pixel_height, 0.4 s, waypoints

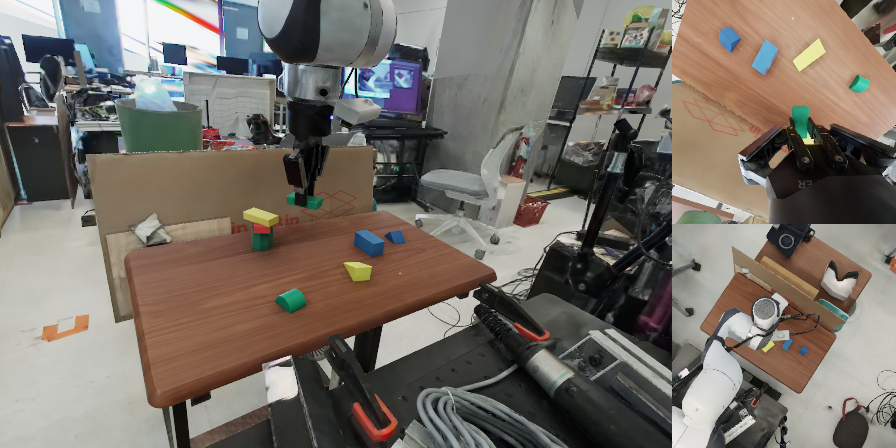R -38 209 597, -1 100 1, -33 1 -94, 27. Camera 319, 4 40 92, 100 -9 0

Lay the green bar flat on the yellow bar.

R265194108499500500473
